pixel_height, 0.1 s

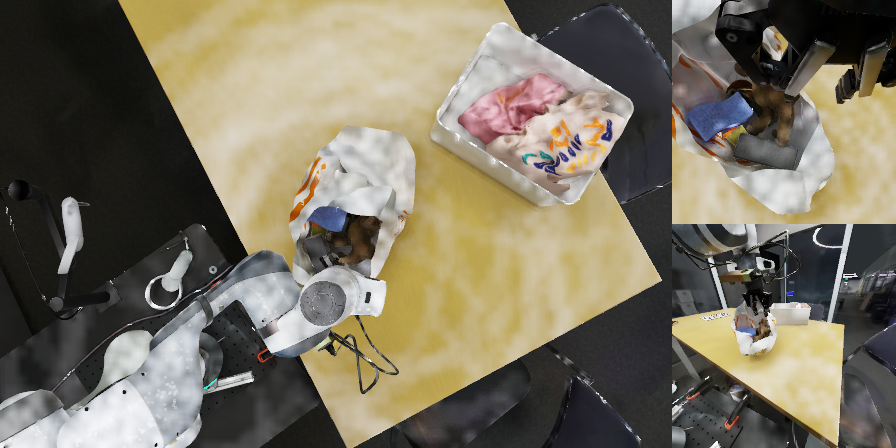R 27 1148 -39, 14 99 8, 55 -1 -84, 50. Camera 1370, 0 100 7, 100 0 0

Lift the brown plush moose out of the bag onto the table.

R343273201500504493501
